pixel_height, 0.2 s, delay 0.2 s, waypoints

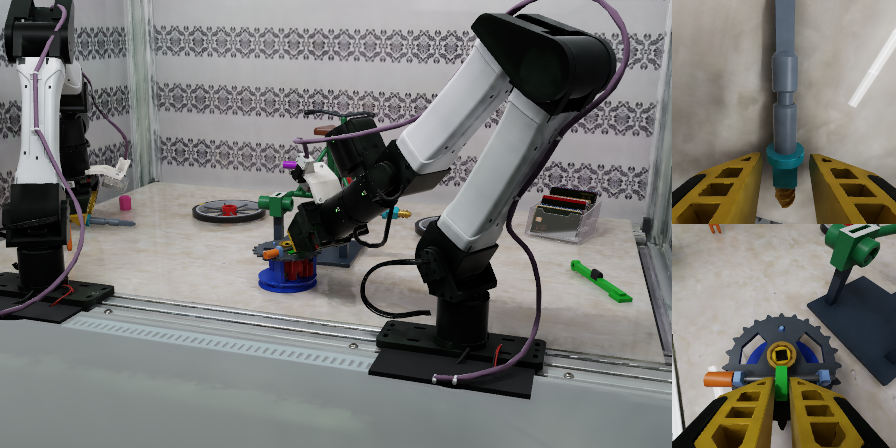R -47 323 1077, -58 56 60, 72 0 69, 8. L -484 379 1411, 8 100 2, 8 1 -100, 30. Camera 398, 0 27 96, 100 -1 0

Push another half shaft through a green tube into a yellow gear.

R302244071500500500492 L083217020500499501470
